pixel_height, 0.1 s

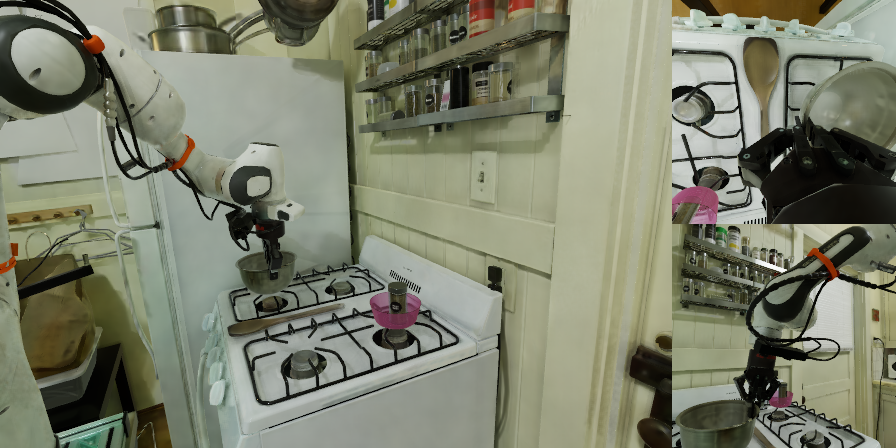R -188 329 883, -6 99 15, -38 -16 91, 11. Camera 468, -1 22 98, 100 6 0

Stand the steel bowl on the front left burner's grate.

R273270144501501501490
